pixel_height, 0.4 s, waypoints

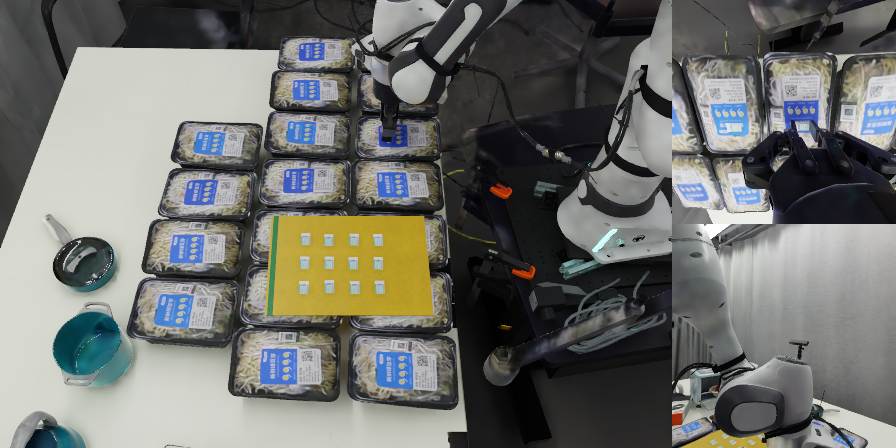R 110 949 853, 1 100 0, -6 0 -100, 30. Camera 1036, 0 84 55, 100 0 0

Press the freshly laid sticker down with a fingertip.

R387123103500499501510
